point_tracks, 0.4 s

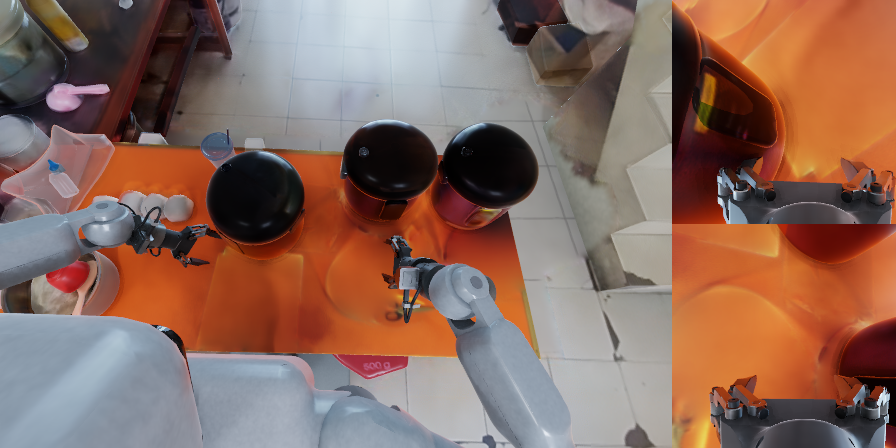R 132 93 818, -28 -7 96, 5 -100 -6, 88. L -361 80 897, 54 28 79, -55 83 8, 88. Camera 931, 2 -38 -92
0: (406.4, 267.2, 0.703)
1: (383.0, 277.7, 0.821)
2: (385.4, 238.3, 0.815)
10: (176.8, 241.1, 0.802)
11: (206.1, 265.4, 0.901)
12: (224.9, 235.7, 0.892)

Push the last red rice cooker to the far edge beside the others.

0: (406.4, 267.3, 0.703)
1: (383.0, 277.9, 0.821)
2: (385.4, 238.2, 0.815)
10: (185.2, 243.9, 0.794)
11: (215.8, 267.2, 0.893)
12: (232.9, 235.7, 0.882)
